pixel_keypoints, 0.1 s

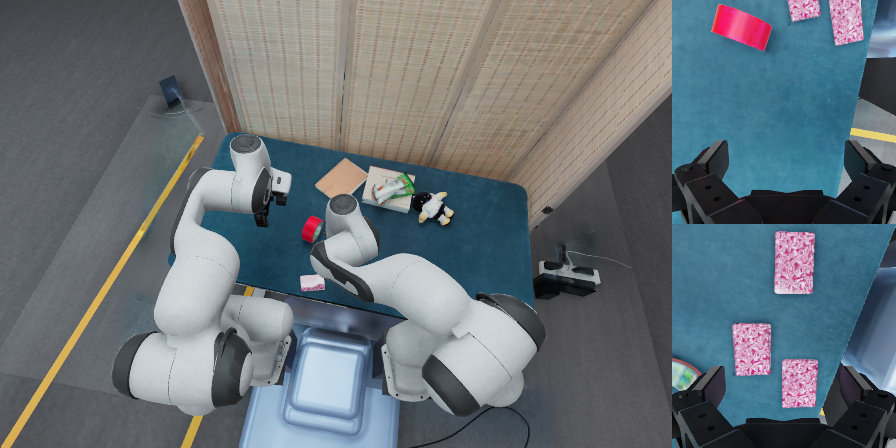R 12 100 1126, -2 46 89, 10 89 -45, 83. L -214 -38 1062, -3 45 89, -9 89 -45, 85. Camera 1244, 2 -46 -89

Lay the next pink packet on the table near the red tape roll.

done
